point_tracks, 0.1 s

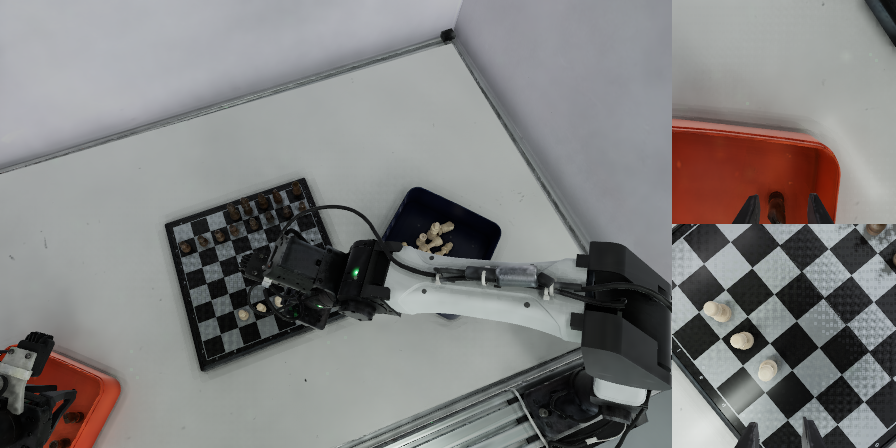R -66 113 700, -43 21 88, 32 -87 37, 26. L -408 252 630, 16 -3 99, 97 20 -15, 27. Camera 771, 0 -39 -92
0: (325.4, 287.1, 0.594)
1: (290.5, 306.6, 0.691)
2: (300.5, 280.5, 0.708)
10: (-22.5, 438.6, 0.512)
11: (71.8, 400.4, 0.627)
12: (43.6, 391.9, 0.634)

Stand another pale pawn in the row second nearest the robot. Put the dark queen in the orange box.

0: (339.1, 276.7, 0.574)
1: (302.1, 298.2, 0.672)
2: (313.6, 271.7, 0.689)
10: (-9.8, 407.4, 0.516)
11: (79.8, 371.4, 0.632)
12: (50.3, 362.8, 0.637)
